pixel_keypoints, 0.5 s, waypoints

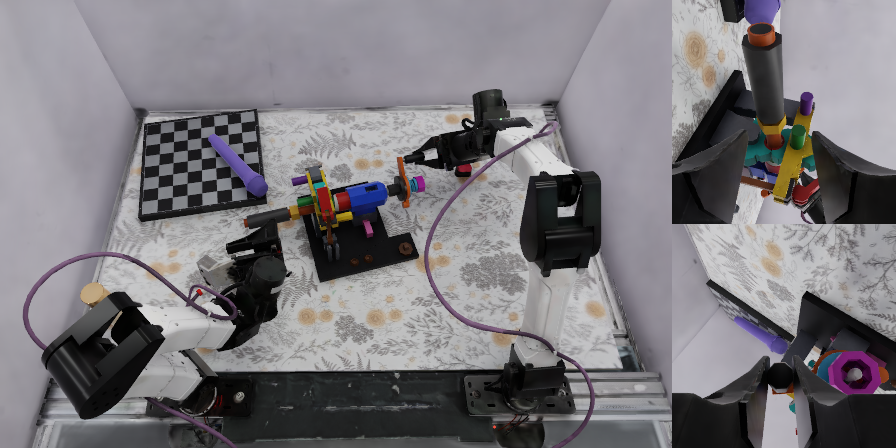R 193 -152 1063, -50 4 87, 20 98 7, 19. L -133 21 971, -19 -68 71, -8 -71 -70, 55. Camera 963, -2 -51 -86

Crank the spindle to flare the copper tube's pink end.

R617434555581430550582446551 L442581500433498502439531498
